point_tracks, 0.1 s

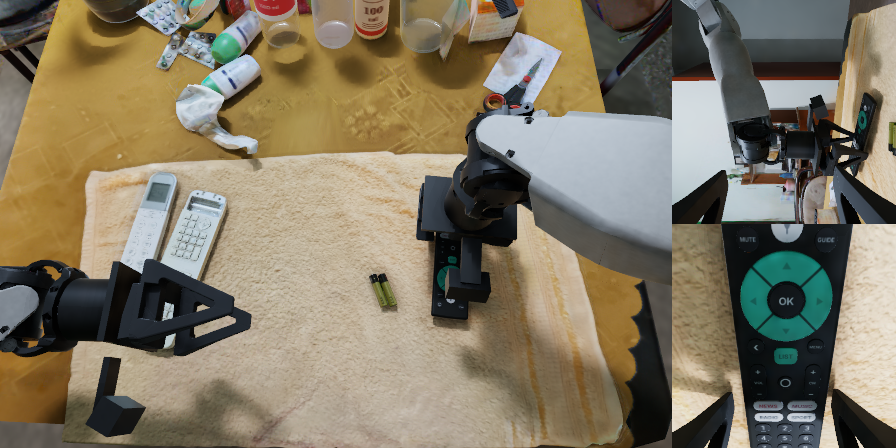R 153 9 594, 5 33 94, -99 -10 9, 60. L -96 81 418, 100 2 -6, 5 35 94, 65. Camera 584, -5 -36 -93
0: (476.5, 195.4, 0.481)
1: (486.4, 234.5, 0.590)
2: (423.3, 228.0, 0.598)
10: (102.0, 309.6, 0.425)
11: (241.3, 320.8, 0.458)
12: (216.3, 304.7, 0.378)

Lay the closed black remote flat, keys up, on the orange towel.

0: (477.2, 195.1, 0.478)
1: (487.5, 234.4, 0.588)
2: (423.1, 227.7, 0.595)
10: (102.1, 309.6, 0.425)
11: (241.5, 320.9, 0.459)
12: (216.2, 304.6, 0.378)
